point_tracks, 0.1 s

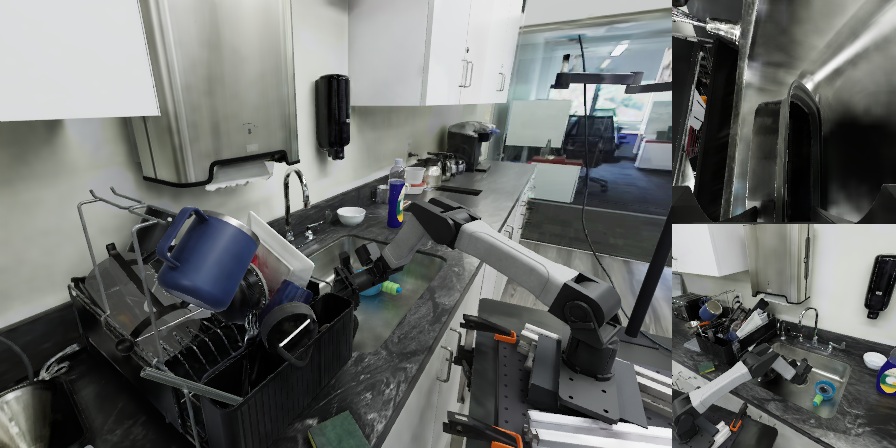R -15 229 875, -90 34 -26, 14 80 59, 45. Camera 620, -1 -94 -35
0: (369.5, 291.0, 0.907)
1: (328.8, 300.8, 0.856)
2: (332.3, 316.4, 0.895)

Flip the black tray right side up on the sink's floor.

0: (368.7, 290.2, 0.890)
1: (326.6, 298.4, 0.844)
2: (330.4, 315.1, 0.873)
